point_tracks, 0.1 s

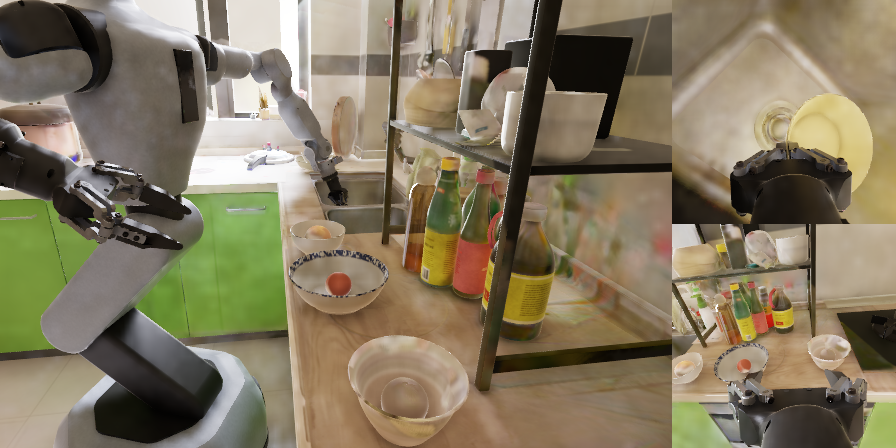R -174 4 446, 83 38 40, 23 43 -87, 90. L 50 -31 1591, 41 88 25, 69 -11 -72, 3. Camera 392, 1 -94 -35
0: (66.0, 182.3, 0.397)
1: (187.9, 208.2, 0.494)
2: (176.8, 250.7, 0.398)
10: (336.2, 189.8, 1.560)
11: (350.3, 216.0, 1.582)
12: (346.2, 216.7, 1.599)

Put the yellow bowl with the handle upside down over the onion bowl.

0: (126.0, 190.1, 0.451)
1: (223.6, 198.8, 0.553)
2: (230.0, 243.1, 0.466)
10: (334.0, 177.2, 1.532)
11: (349.6, 203.0, 1.559)
12: (345.8, 204.1, 1.571)
